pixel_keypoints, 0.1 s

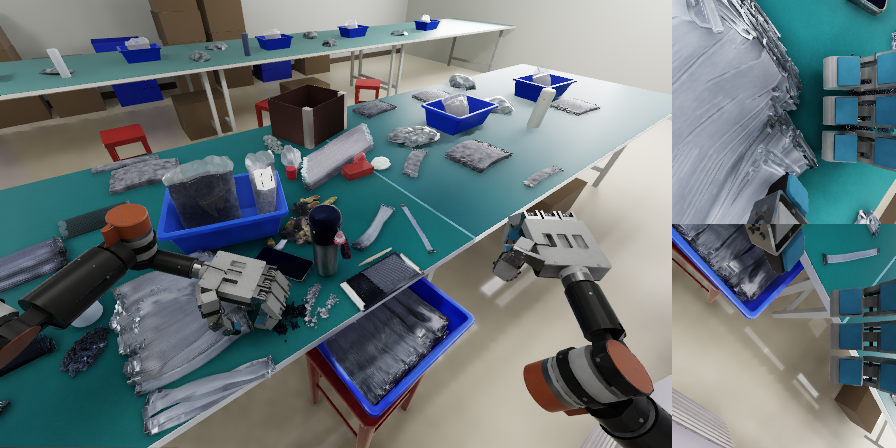R 384 87 650, 4 65 76, -67 58 -46, 41, tips -99 -62 138, -102 -116 138, -76 -133 134, -50 -149 131. L -205 240 690, -10 76 65, 92 -18 35, 27, tips -100 67 134, -93 105 129, -67 121 128, -39 132 120. Base. Head 0 41. Camera 652, 1 -75 -66

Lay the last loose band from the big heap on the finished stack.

R696508500677544502664574498t500499500i500500500m500500500r500501500 L409606502426646504403656500t500500500i500500500m500500500r500500500 B500500500
